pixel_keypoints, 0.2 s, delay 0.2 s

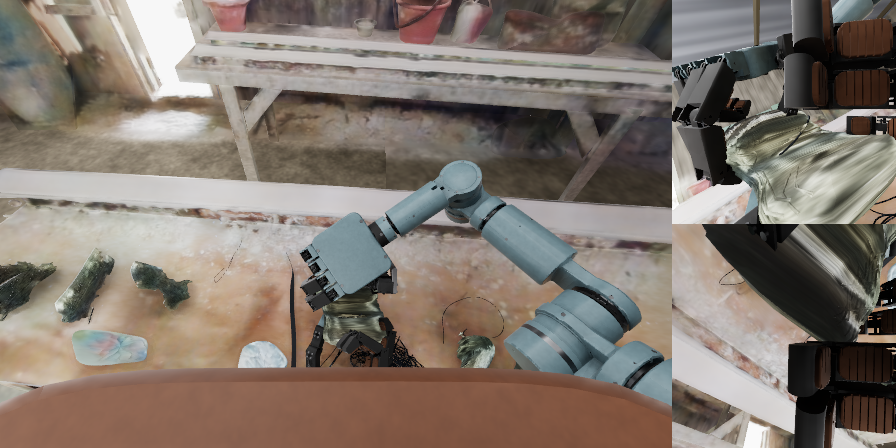R 8 105 612, 7 13 99, 98 -18 -5, 61, tips -72 -69 111, -93 -150 119, -62 -146 116, -14 -82 62, 6 -92 53. L 29 184 599, -2 -92 40, 100 -2 -1, 89, tips -79 60 117, -94 166 114, -64 164 113, -12 82 59, 8 92 52. Base. Head 0 50. Camera 679, 0 -64 -77

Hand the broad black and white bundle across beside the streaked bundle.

R500587500498583498511579502t501500500i503506500m503508499l500500500 L515752498548643498478646498t498500500i492516494m487529492r500500500l500500499 B500500500
